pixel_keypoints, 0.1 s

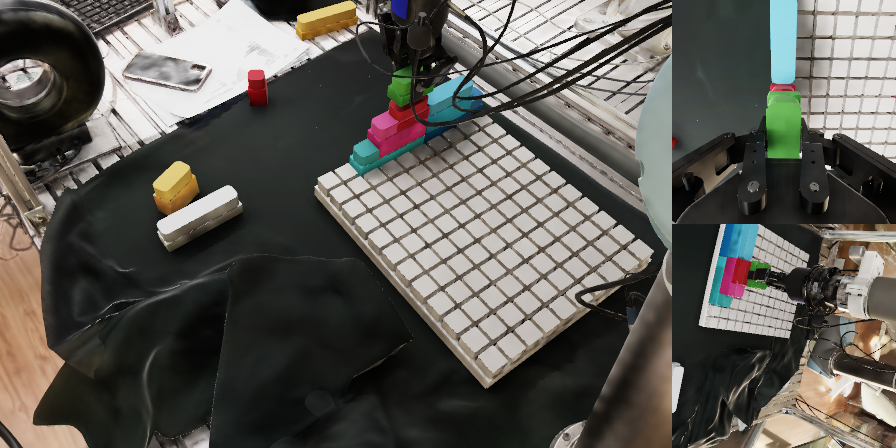R 105 -197 840, -1 60 80, 58 65 -48, 31. Camera 716, 2 -60 -80

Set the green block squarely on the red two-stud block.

R581198515567301504576312522
